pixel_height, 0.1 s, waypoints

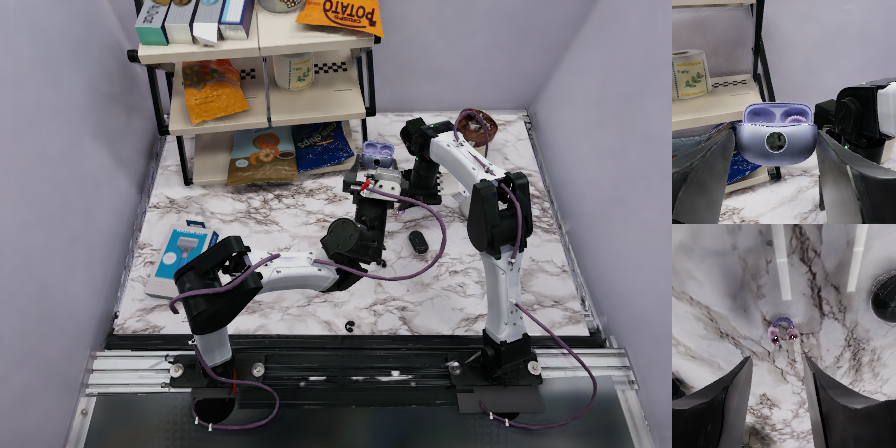R 189 912 603, 4 100 -2, -6 -1 -100, 42. L 86 638 514, 14 -35 92, 99 3 -13, 63. Camera 959, 1 86 50, 100 -1 0

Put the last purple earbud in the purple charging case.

R405201045500501500501 L378163319499500501459
